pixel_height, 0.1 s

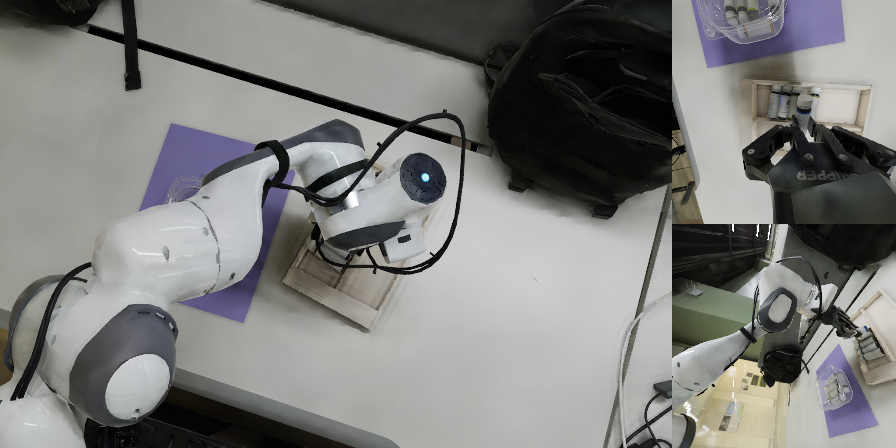R 32 1255 233, -24 97 -1, 44 12 89, 22. Camera 1334, -1 98 19, 100 1 0

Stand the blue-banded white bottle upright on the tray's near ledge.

R339238092516496529478
